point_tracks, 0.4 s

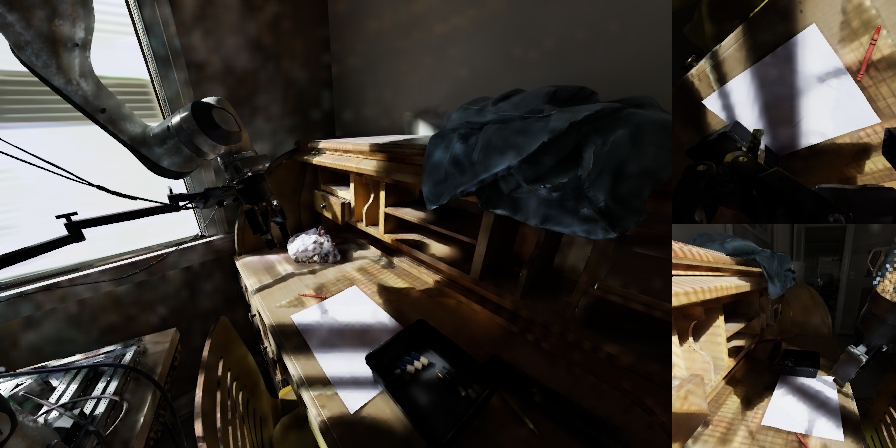R -131 47 564, 42 90 13, 13 -20 97, 82. Camera 469, -6 -92 -39
0: (259.3, 198.6, 0.549)
1: (274.0, 249.8, 0.514)
2: (289.1, 237.9, 0.614)

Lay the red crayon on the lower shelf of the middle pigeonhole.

0: (265.7, 215.2, 0.591)
1: (282.2, 263.2, 0.562)
2: (296.9, 247.1, 0.658)
